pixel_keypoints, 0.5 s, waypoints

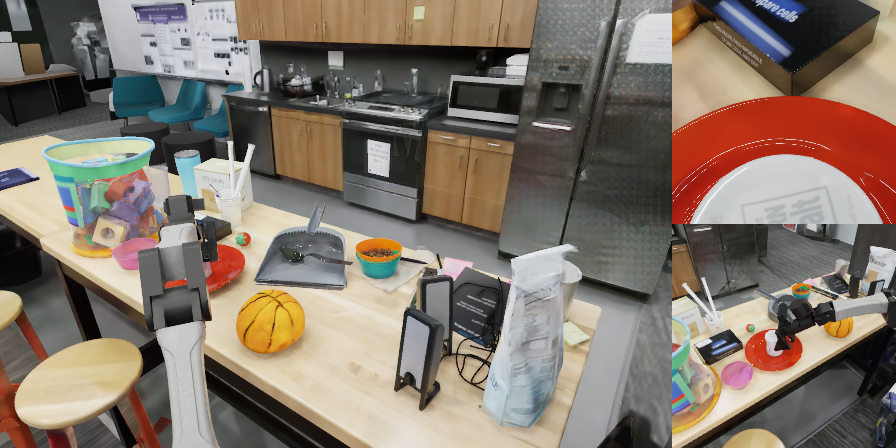R -365 100 1109, -22 14 97, 97 -10 23, 70. Camera 612, -3 -90 -44

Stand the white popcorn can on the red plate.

R352552501347559504367554497
